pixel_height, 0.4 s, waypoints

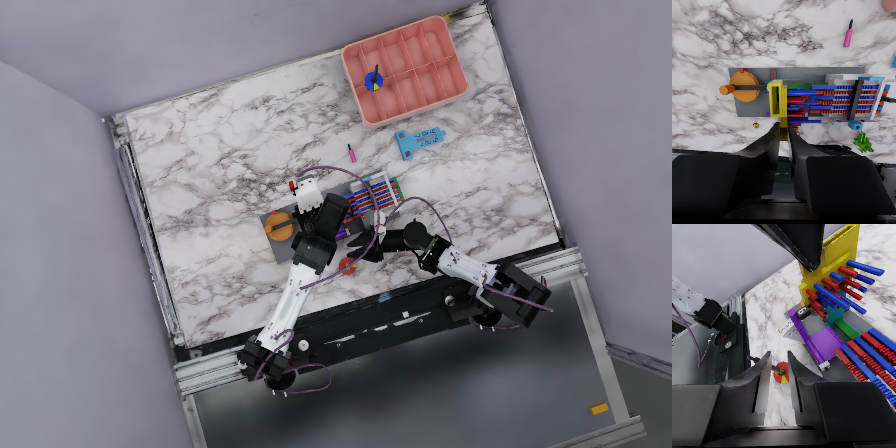R 37 1329 4, -99 14 -5, 1 41 91, 23. L -50 1268 75, -17 87 46, 93 -1 37, 10. Camera 1462, 0 100 5, 100 0 0

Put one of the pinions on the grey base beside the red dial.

R351249133500500500499 L317221179498500500490
